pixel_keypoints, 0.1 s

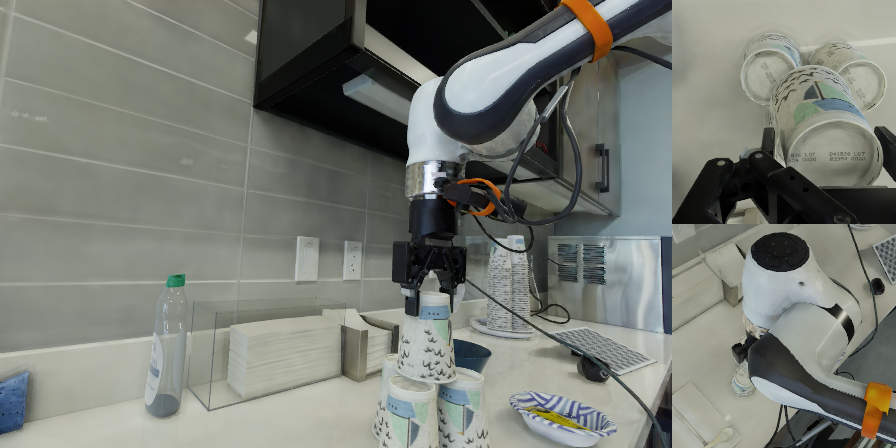R 140 130 486, -6 99 -9, -81 -10 -57, 75. Camera 283, 6 -99 8

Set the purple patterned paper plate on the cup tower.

R596506499613623498573628502
